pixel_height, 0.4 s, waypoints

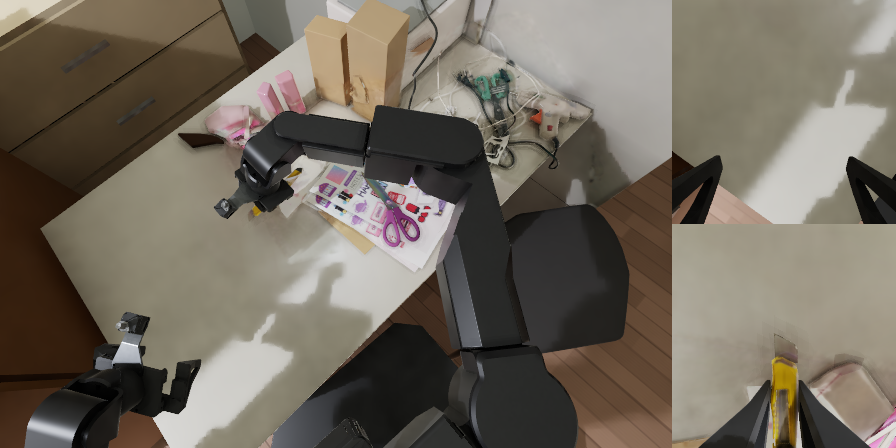R -214 652 313, -32 95 -6, -68 -19 71, 21. L -327 583 6, 8 91 40, 98 1 -21, 99. Base. Camera 722, -8 92 37, 100 9 0

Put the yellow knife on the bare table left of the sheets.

R243244055498478496479 L168360138500500500499 B500500500
